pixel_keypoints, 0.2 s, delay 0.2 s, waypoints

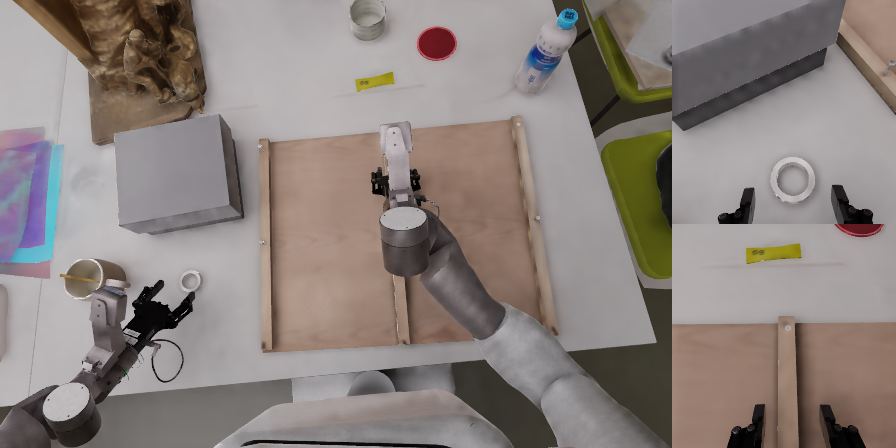R 113 -102 823, 4 -49 87, 99 -6 -8, 44. L -319 135 822, 32 -57 76, 94 30 -17, 63. Camera 851, -9 -25 -96

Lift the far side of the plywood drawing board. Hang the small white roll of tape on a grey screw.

R559467515540430513569426514 L301669507361609505322588507
